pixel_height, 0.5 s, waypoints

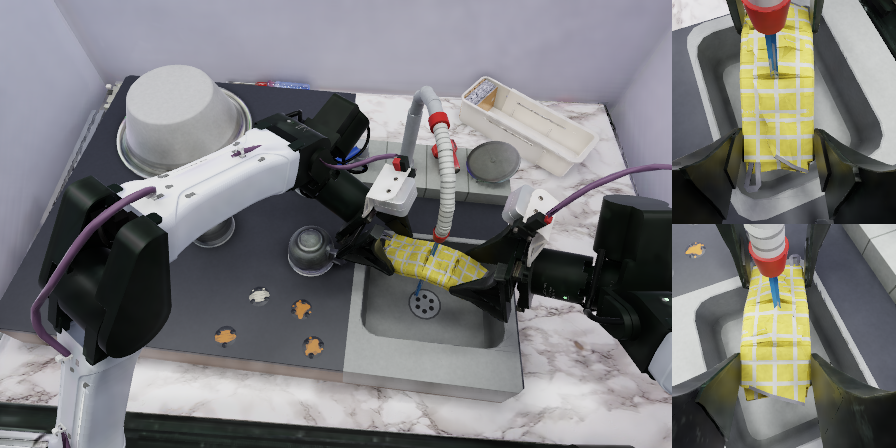R 178 534 253, -83 37 42, 46 2 89, 57. L 87 556 300, 80 42 -43, -46 -2 -89, 58. Camera 695, 0 85 52, 100 0 0

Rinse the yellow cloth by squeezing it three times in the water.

R468268166504500505459 L399245149499500495459
